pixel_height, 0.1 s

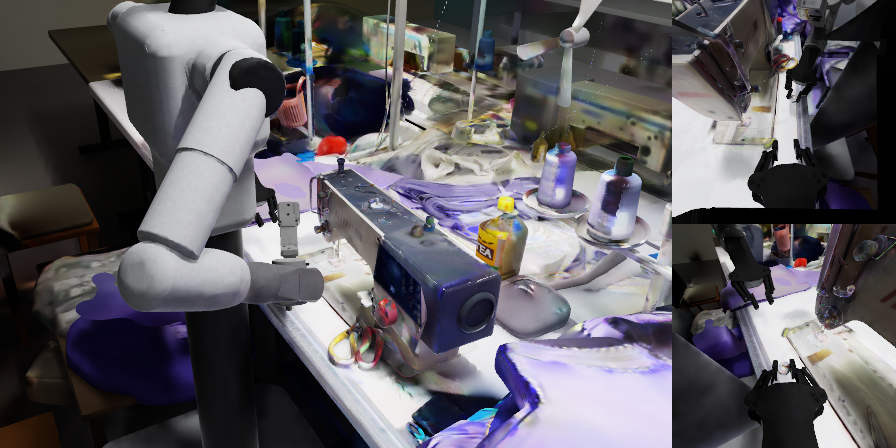R -101 730 1149, -9 44 89, 99 0 10, 21. L -152 688 1280, 45 61 -65, -82 0 -57, 29. Camera 795, 0 48 88, 100 0 0

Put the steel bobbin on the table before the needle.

R287277032497502500489 L267220107500500500499
